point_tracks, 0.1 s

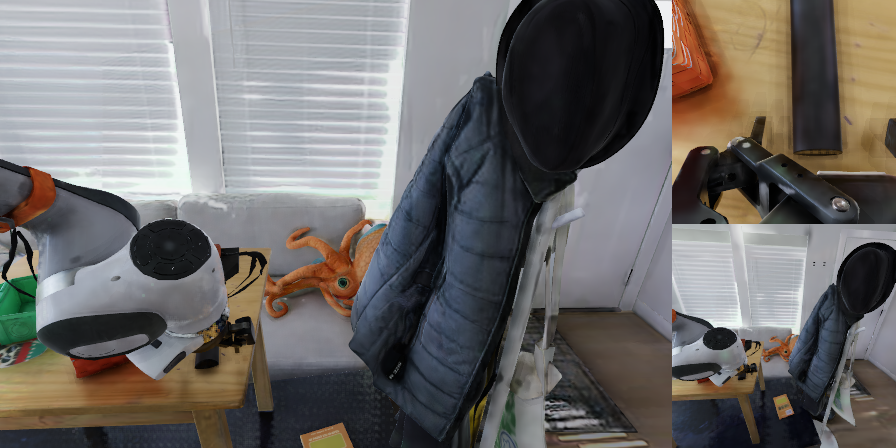R -213 211 656, -16 55 82, 97 -5 23, 88. Camera 482, 2 -92 -40
0: (199.3, 326.2, 0.557)
1: (174.0, 354.7, 0.643)
2: (241.4, 346.5, 0.668)

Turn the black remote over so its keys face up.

0: (197.8, 345.5, 0.548)
1: (172.0, 358.4, 0.643)
2: (239.7, 348.6, 0.669)
